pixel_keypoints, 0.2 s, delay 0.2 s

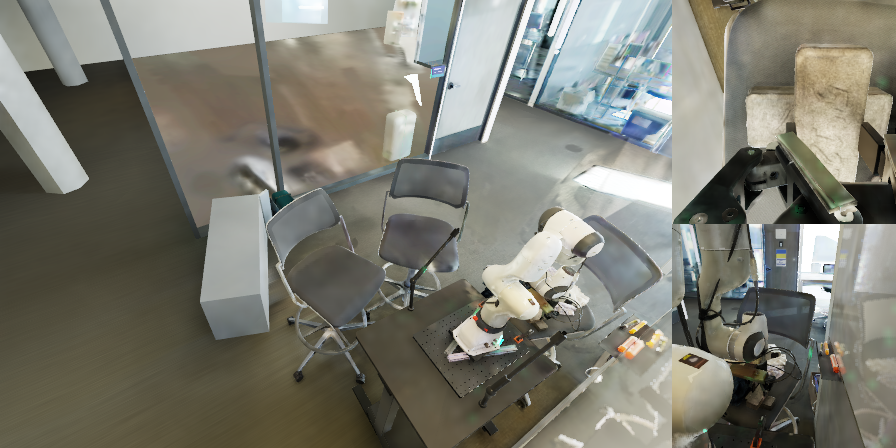R 1048 465 1660, 0 74 67, -26 -64 72, 50. Camera 1484, 0 -75 -66

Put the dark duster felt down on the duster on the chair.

R711614501703637510699630492
